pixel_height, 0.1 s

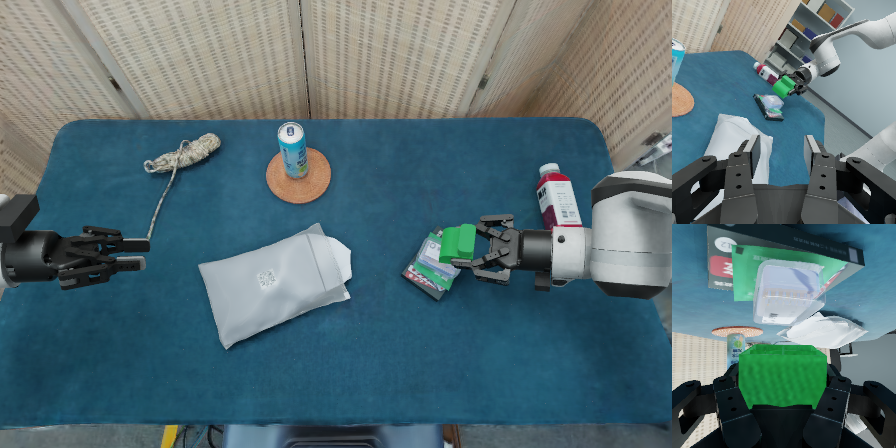R 240 739 271, -89 40 21, -25 -6 -97, 59. L -311 595 205, 96 26 11, 24 -56 -79, 40. Camera 858, 0 92 40, 100 0 0

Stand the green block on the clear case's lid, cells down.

R455248111509498517460 L135254263500500500501
